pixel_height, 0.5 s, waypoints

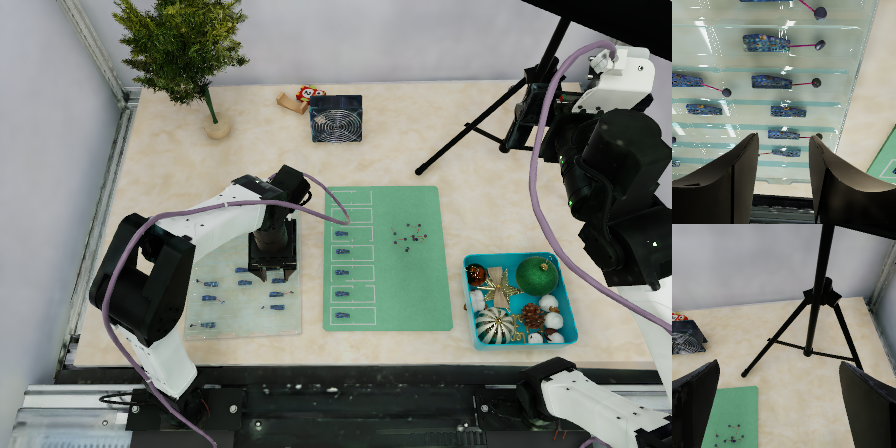R 282 535 469, 7 11 99, 100 4 -8, 86. L -141 918 405, -5 99 9, 100 5 5, 39. Camera 959, -2 87 49, 100 2 0

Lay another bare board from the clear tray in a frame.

R555110424 L277272033503501495501
